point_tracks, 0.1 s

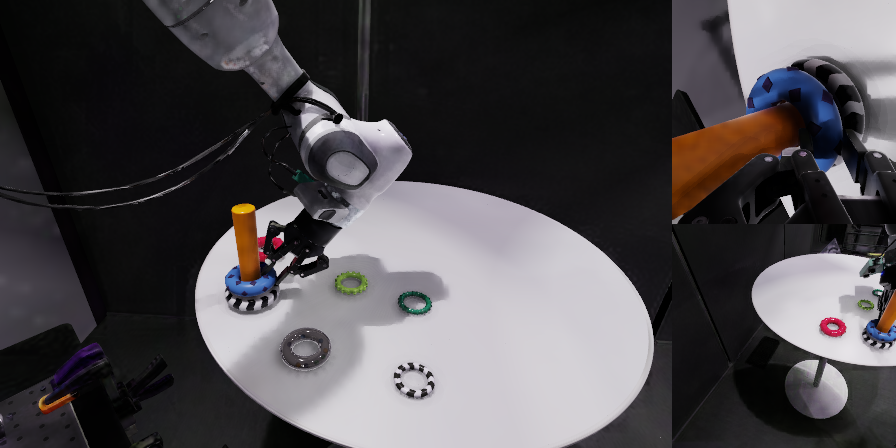R -118 93 739, -64 69 35, 77 56 30, 29. Camera 491, -1 -88 -48
0: (312.7, 230.2, 0.696)
1: (263.0, 266.6, 0.731)
2: (284.1, 280.1, 0.746)

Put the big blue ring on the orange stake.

0: (315.2, 231.6, 0.704)
1: (269.1, 269.3, 0.742)
2: (283.7, 278.4, 0.753)
